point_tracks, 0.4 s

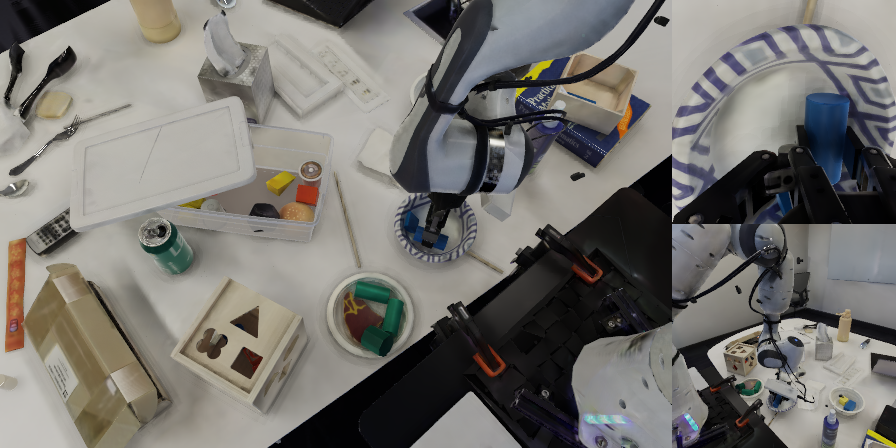R 177 23 891, -7 66 75, -38 68 -63, 28. Camera 830, 0 -46 -89
0: (446.4, 190.5, 0.801)
1: (433.9, 227.4, 0.906)
2: (427.4, 245.3, 0.876)

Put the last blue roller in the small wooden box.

0: (477.0, 141.0, 0.738)
1: (458.6, 189.6, 0.837)
2: (455.9, 197.3, 0.825)
